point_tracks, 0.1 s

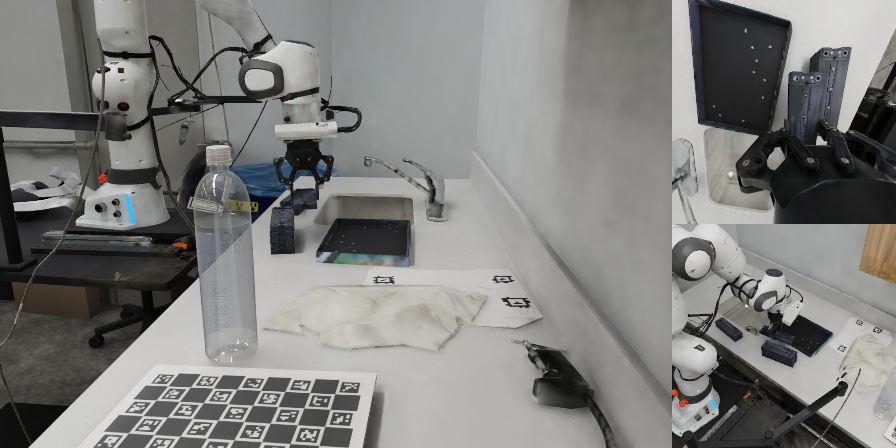R -73 -65 1258, 2 96 27, -100 4 -6, 54. Camera 387, -1 -96 -28
0: (303.1, 145.2, 1.225)
1: (320.6, 195.9, 1.260)
2: (289.2, 197.0, 1.256)

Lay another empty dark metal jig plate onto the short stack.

0: (305.3, 143.2, 1.219)
1: (313.4, 194.7, 1.253)
2: (298.9, 194.9, 1.251)
